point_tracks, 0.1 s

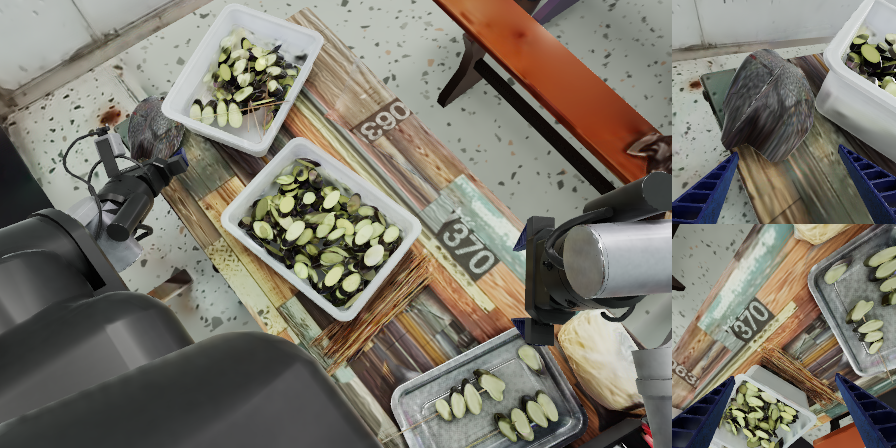R 268 88 699, 3 20 98, -10 98 -20, 102. L -370 -138 1001, 2 -59 81, 93 -28 -23, 103. Camera 930, 0 -34 -94
0: (552.1, 276.4, 0.582)
1: (519.4, 243.3, 0.711)
2: (517.7, 326.4, 0.687)
10: (140.0, 188.5, 0.904)
11: (185.2, 149.0, 0.987)
12: (135.5, 167.1, 1.015)

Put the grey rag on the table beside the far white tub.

0: (552.1, 276.1, 0.582)
1: (519.3, 242.7, 0.712)
2: (517.6, 326.6, 0.687)
10: (135.2, 186.8, 0.878)
11: (182.1, 146.4, 0.961)
12: (131.1, 165.1, 0.989)
